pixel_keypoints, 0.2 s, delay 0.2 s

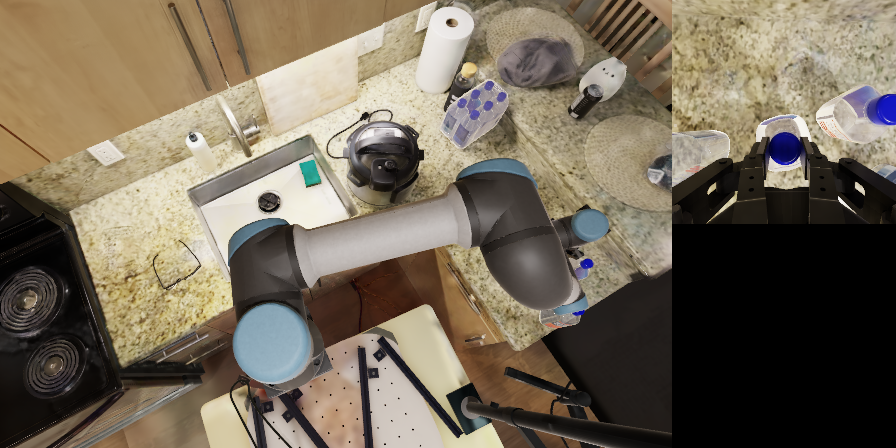R 670 56 1181, 26 19 95, 51 80 -31, 27. Camera 1458, 0 -36 -93

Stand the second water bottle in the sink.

R730512446715519448721527455
